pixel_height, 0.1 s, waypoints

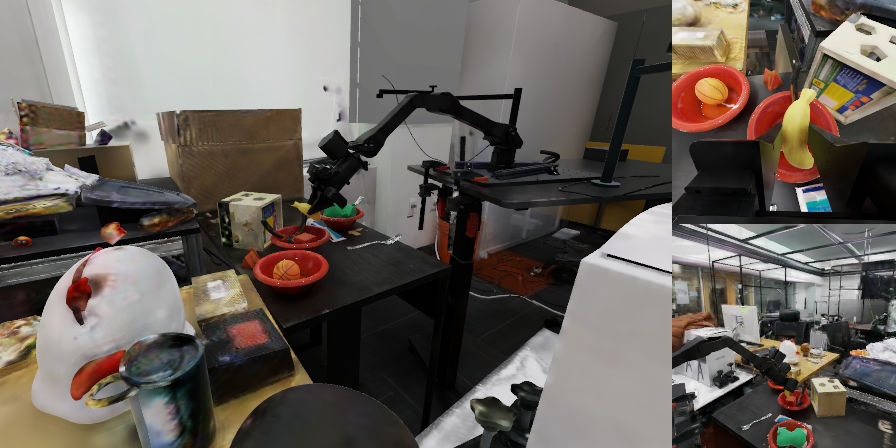R -74 274 901, -67 71 -22, -36 -5 93, 24. Camera 401, 0 33 94, 100 0 0

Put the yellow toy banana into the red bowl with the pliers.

R310210125500500500495
